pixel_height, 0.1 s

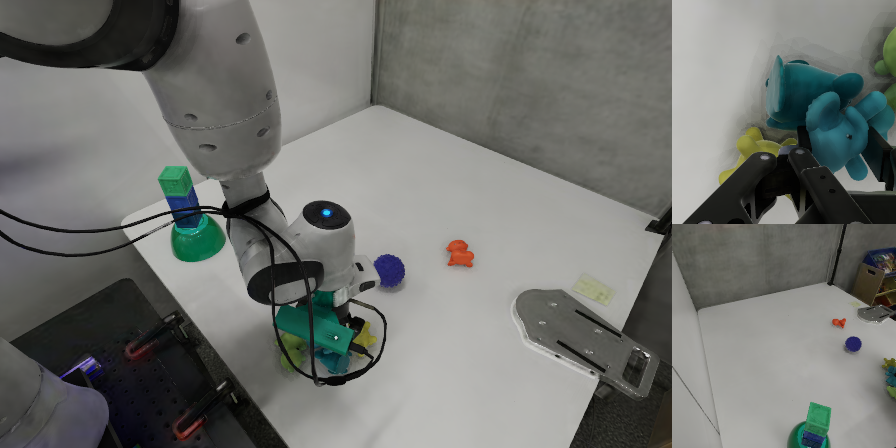R -11 665 367, 0 100 -1, -91 1 41, 42. Camera 723, 0 68 73, 100 0 0

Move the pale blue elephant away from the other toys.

R331337059500500500459
